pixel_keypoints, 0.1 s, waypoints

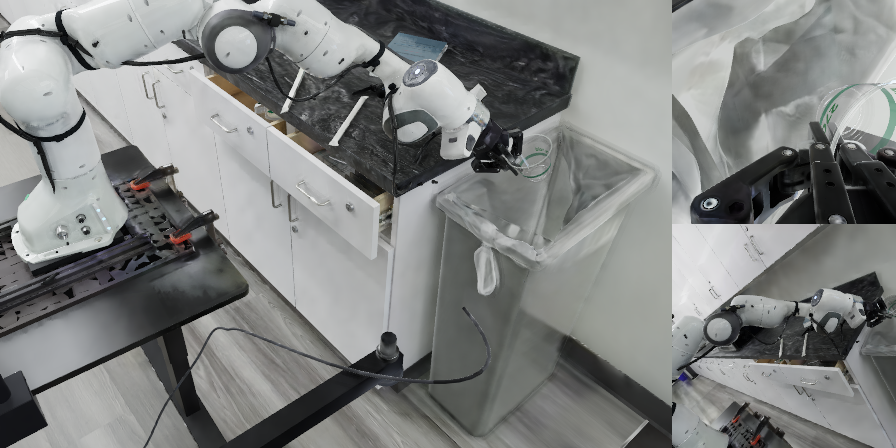R 393 -122 1333, 69 48 54, 70 -60 -37, 6. Camera 762, 0 -76 -65

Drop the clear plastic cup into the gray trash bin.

R648368501672421502685406500
